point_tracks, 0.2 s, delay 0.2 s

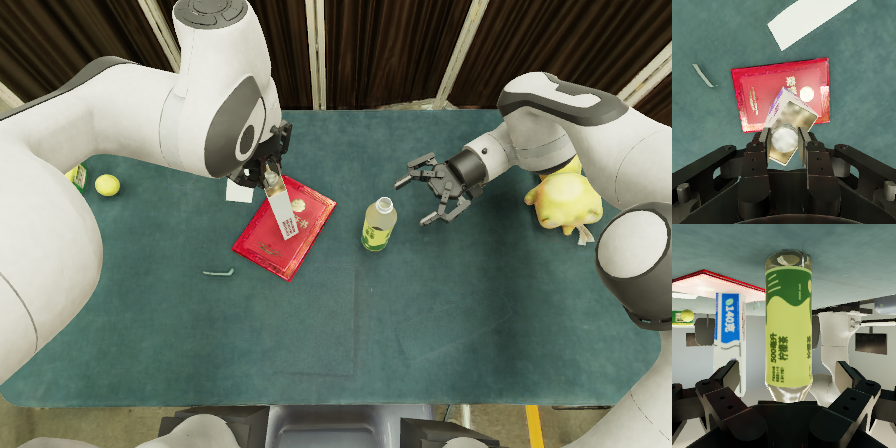R 151 -41 807, -86 52 0, 49 81 -32, 85. L -117 -87 680, 0 36 93, 59 -75 29, 26. Camera 864, 1 -36 -93
0: (460.1, 173.5, 0.807)
1: (396.1, 183.9, 0.823)
2: (424.3, 224.7, 0.790)
10: (254.4, 133.4, 0.568)
11: (276.5, 164.2, 0.686)
12: (259.6, 183.2, 0.673)

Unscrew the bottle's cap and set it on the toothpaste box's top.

0: (460.0, 173.3, 0.807)
1: (396.1, 183.9, 0.823)
2: (424.4, 224.5, 0.790)
10: (254.3, 132.9, 0.569)
11: (271.4, 168.8, 0.684)
12: (264.0, 177.1, 0.678)
